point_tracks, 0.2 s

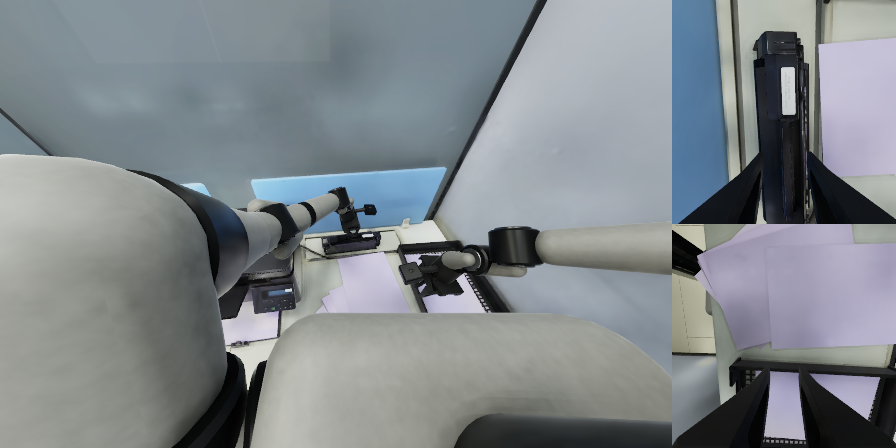R 229 179 509, -25 70 67, -15 -71 68, 26. L 75 29 789, 32 63 71, 12 72 -69, 39. Base. Camera 692, 0 -69 -72
0: (449.5, 265.9, 0.428)
1: (424.6, 298.5, 0.493)
2: (416.8, 282.4, 0.524)
10: (345.9, 211.7, 0.704)
11: (355.3, 236.3, 0.769)
12: (352.6, 225.8, 0.810)
base: (0.000, 0.000, 0.000)

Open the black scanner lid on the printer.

0: (449.5, 265.9, 0.428)
1: (424.6, 298.6, 0.493)
2: (416.8, 282.4, 0.524)
10: (345.3, 210.8, 0.703)
11: (354.6, 235.6, 0.769)
12: (351.9, 224.9, 0.810)
